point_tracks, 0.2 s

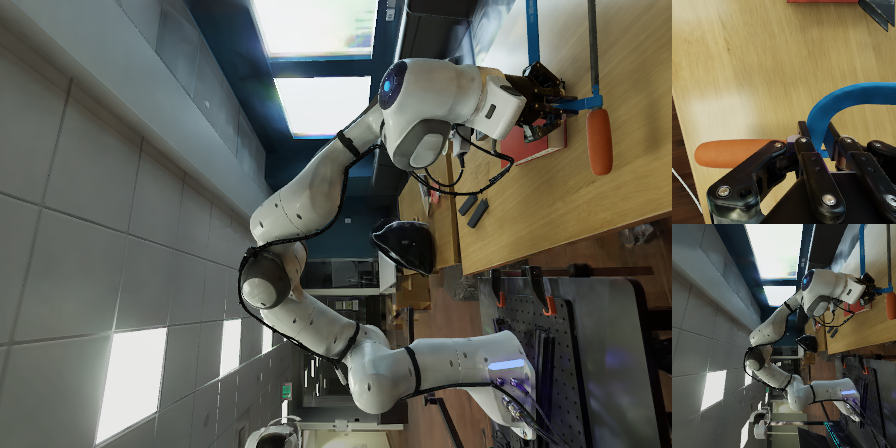R 410 -207 577, 96 0 28, -1 -100 2, 20. Camera 516, -100 1 4
0: (512.5, 100.4, 0.544)
1: (567.7, 118.4, 0.577)
2: (567.1, 96.2, 0.577)

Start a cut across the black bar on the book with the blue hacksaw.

0: (529.0, 100.0, 0.531)
1: (596.6, 108.9, 0.542)
2: (596.3, 97.1, 0.543)
